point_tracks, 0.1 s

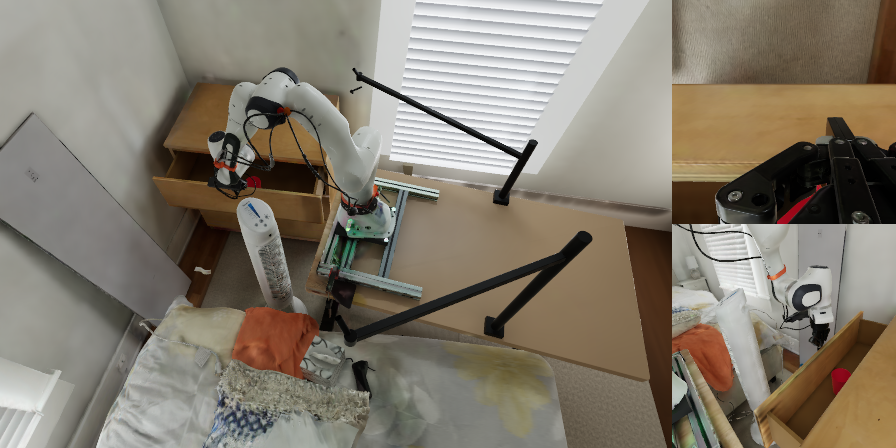R -449 -143 1734, 1 55 83, -99 -11 8, 0. Camera 2065, 0 -57 -82
0: (230.7, 175.1, 1.634)
1: (239.1, 192.8, 1.733)
2: (234.8, 192.3, 1.735)

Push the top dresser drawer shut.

0: (231.8, 170.9, 1.659)
1: (240.5, 186.7, 1.764)
2: (236.3, 186.3, 1.765)
